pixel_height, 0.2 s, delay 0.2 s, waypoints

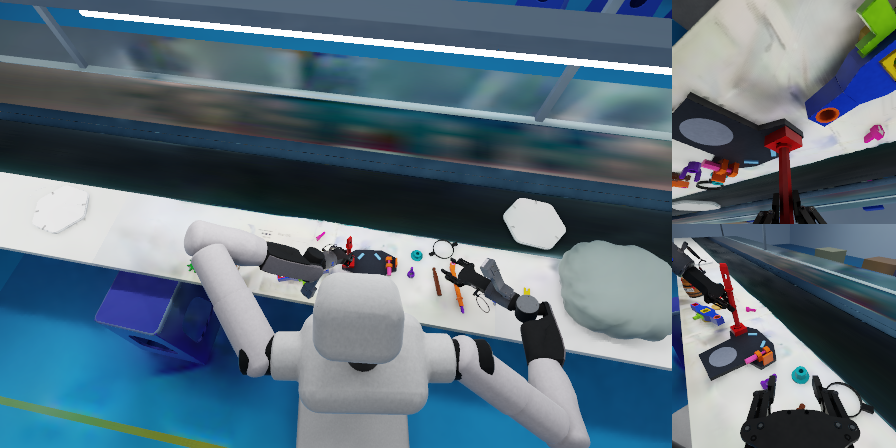R 357 1135 442, -69 33 64, 68 0 73, 45. L 15 1189 516, 44 76 48, -74 0 68, 16. Camera 1297, -2 88 47, 100 2 0

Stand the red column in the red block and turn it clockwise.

R450266163500500500501 L347253108500567500484
